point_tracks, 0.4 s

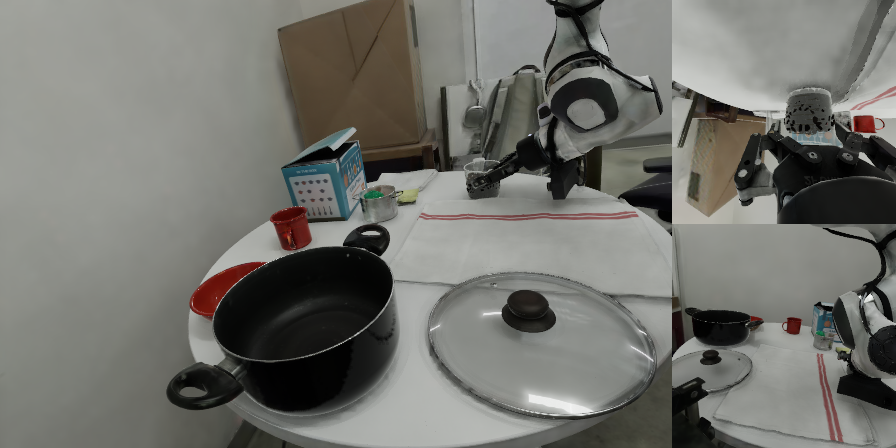R 348 -111 850, -54 31 78, -65 43 -62, 88. Camera 362, -22 -89 -39
0: (527.7, 155.4, 0.756)
1: (488.2, 170.5, 0.883)
2: (470.3, 186.3, 0.816)

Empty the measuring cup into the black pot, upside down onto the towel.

0: (528.0, 154.4, 0.753)
1: (488.4, 169.8, 0.881)
2: (470.5, 185.4, 0.814)
